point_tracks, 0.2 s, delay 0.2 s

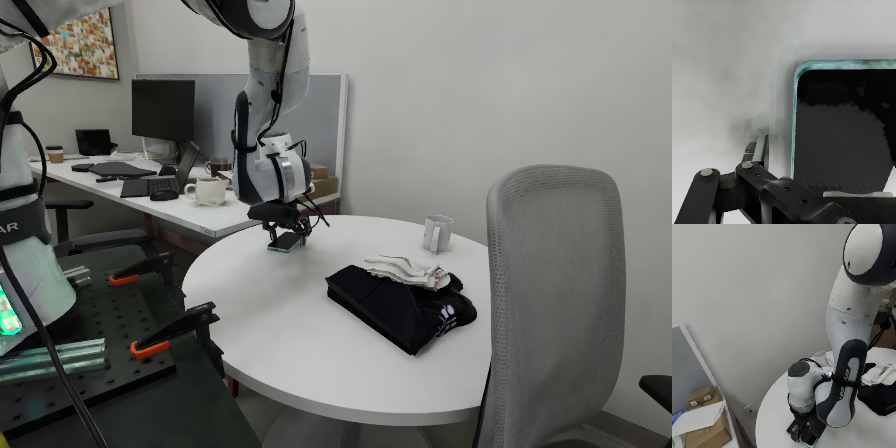R -143 60 1016, 3 83 56, -96 -13 24, 84. Camera 399, 6 -94 -33
0: (284.5, 210.0, 0.949)
1: (305.1, 246.4, 1.003)
2: (273.3, 241.3, 1.029)

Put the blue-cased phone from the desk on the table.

0: (280.5, 185.4, 0.907)
1: (302.2, 224.5, 0.963)
2: (269.1, 219.7, 0.988)
